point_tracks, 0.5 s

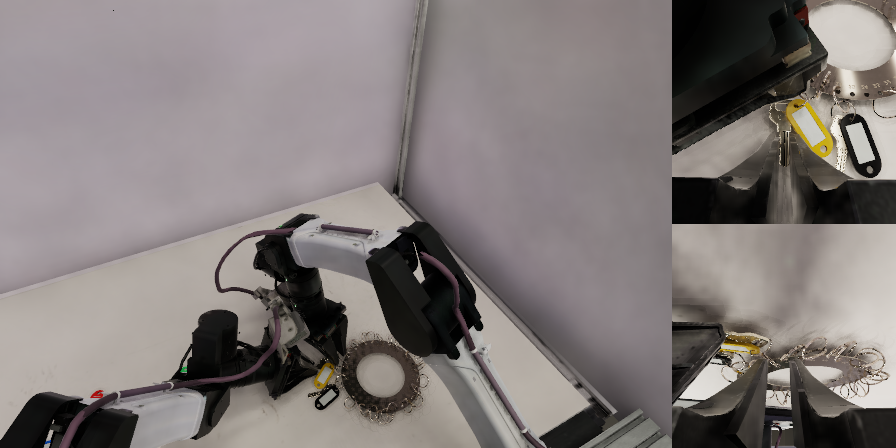R -2 232 776, 15 81 56, 60 -53 60, 19. L -44 251 761, 85 -2 53, 44 58 -69, 6. Camera 714, 0 -75 -66
0: (323.7, 305.6, 0.708)
1: (328.3, 360.3, 0.764)
2: (341.1, 345.1, 0.787)
10: (245.8, 380.0, 0.698)
11: (313.9, 371.8, 0.752)
12: (308.0, 359.8, 0.770)

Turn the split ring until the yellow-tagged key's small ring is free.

0: (325.4, 304.5, 0.709)
1: (328.6, 361.7, 0.760)
2: (341.1, 346.4, 0.786)
10: (245.8, 380.0, 0.698)
11: (313.2, 370.4, 0.754)
12: (308.7, 361.2, 0.768)
